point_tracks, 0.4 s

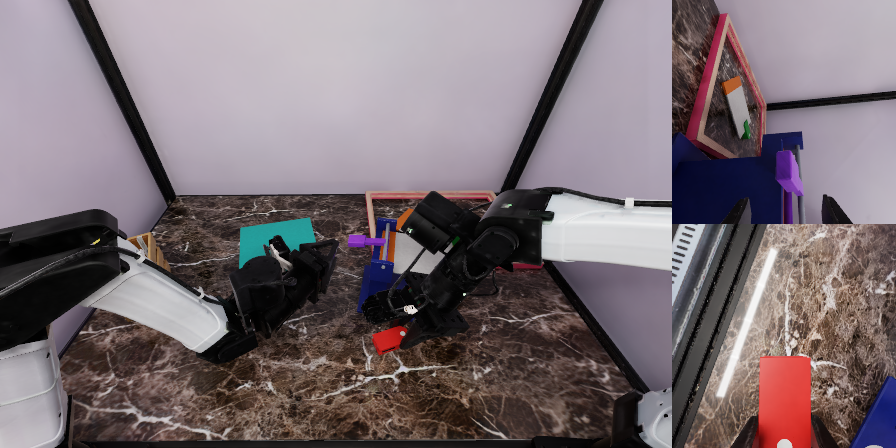R 106 176 464, -46 77 44, -32 -60 73, 28. L -8 57 581, 59 -50 64, 9 -74 -66, 42. Camera 581, -1 -76 -65
0: (449.4, 282.8, 0.412)
1: (409.3, 347.4, 0.447)
2: (394.9, 321.2, 0.482)
10: (290.7, 291.0, 0.504)
11: (333.3, 241.7, 0.560)
12: (330.9, 262.5, 0.601)

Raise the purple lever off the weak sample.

0: (502.1, 267.3, 0.392)
1: (446.8, 324.6, 0.441)
2: (440.3, 313.4, 0.456)
10: (306.4, 296.1, 0.509)
11: (344.4, 242.1, 0.557)
12: (347.3, 263.8, 0.597)
